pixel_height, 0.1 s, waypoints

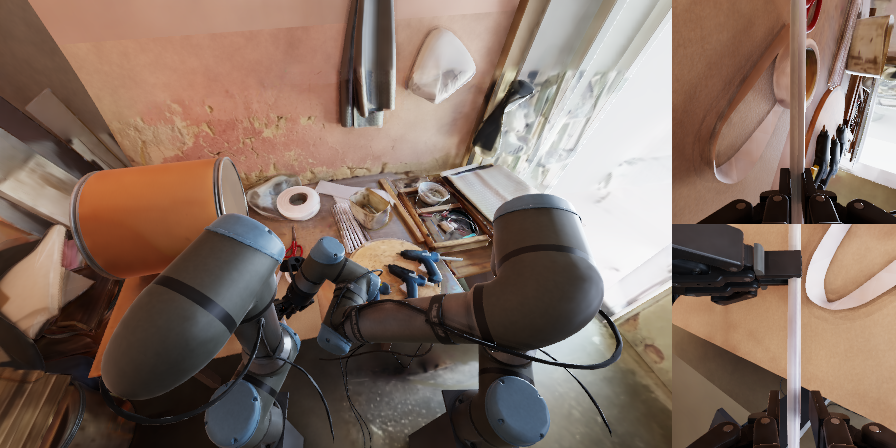R -171 783 362, -48 87 -13, 78 49 40, 25. L -242 812 447, 78 46 43, 31 -88 37, 10. Camera 911, -1 72 69, 100 1 0

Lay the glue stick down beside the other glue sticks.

R285313138500500501499 L266295101501501500490
